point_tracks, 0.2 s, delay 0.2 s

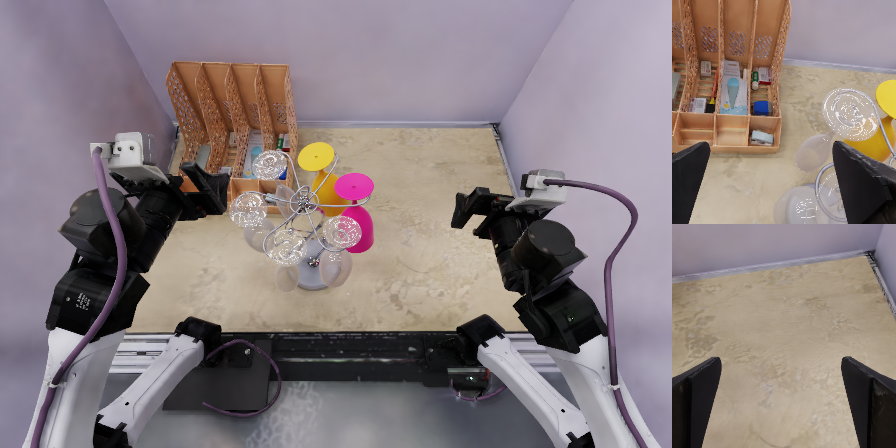R 284 -48 623, 5 -81 58, 99 11 7, 89. L -242 -81 574, 14 -79 59, 97 -1 -24, 89. Camera 856, 0 -48 -87
0: (500.5, 253.1, 0.553)
1: (457.7, 195.4, 0.619)
2: (512.4, 202.1, 0.627)
10: (167.8, 233.3, 0.503)
11: (225.9, 176.6, 0.560)
12: (172.1, 179.1, 0.587)

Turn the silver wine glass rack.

10: (178.1, 225.0, 0.478)
11: (257.4, 188.9, 0.537)
12: (205.7, 169.9, 0.569)
